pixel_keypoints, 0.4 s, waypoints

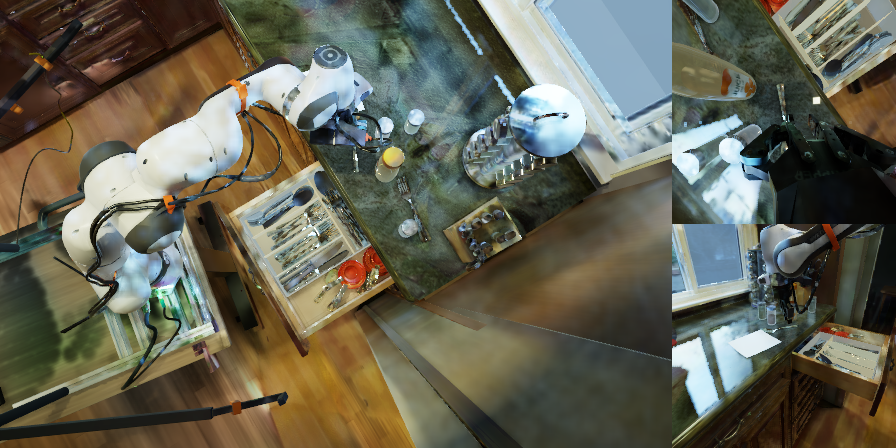R 19 -229 1215, 9 33 94, -99 -7 12, 32. Camera 1247, 0 -10 -99

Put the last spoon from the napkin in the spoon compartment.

R510328509525364508505366508
